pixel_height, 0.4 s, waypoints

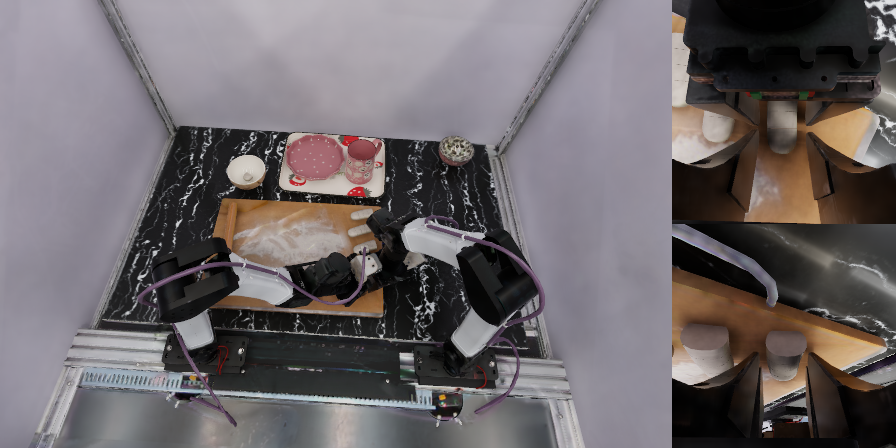R 111 903 354, -12 99 -7, 41 -1 -91, 45. L 86 893 341, 75 57 34, 41 1 -91, 44. Camera 934, 2 86 51, 100 -2 0

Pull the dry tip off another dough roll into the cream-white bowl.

R369281031500500500455 L360285039500500500456
